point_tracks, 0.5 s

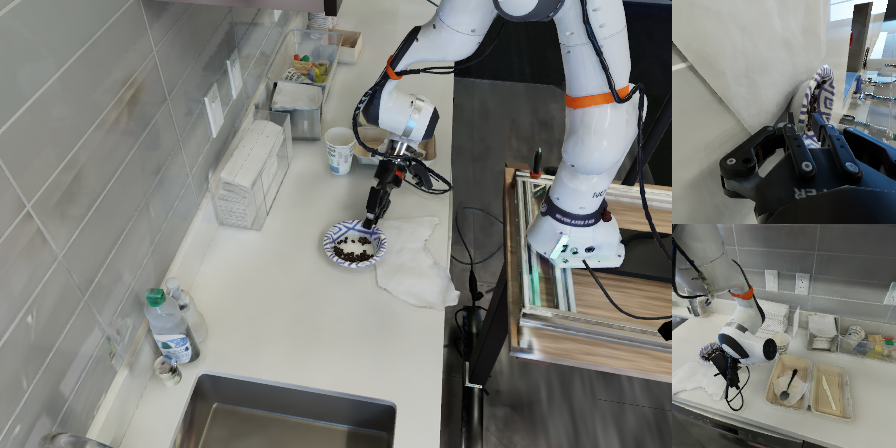R 85 4 1301, -37 93 -6, -29 -17 -94, 28. Camera 994, 0 -68 -73
0: (386.9, 181.6, 1.308)
1: (371.9, 227.2, 1.324)
2: (367.5, 223.9, 1.278)

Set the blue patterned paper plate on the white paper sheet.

0: (382.3, 187.9, 1.313)
1: (366.3, 232.7, 1.321)
2: (363.3, 230.3, 1.288)
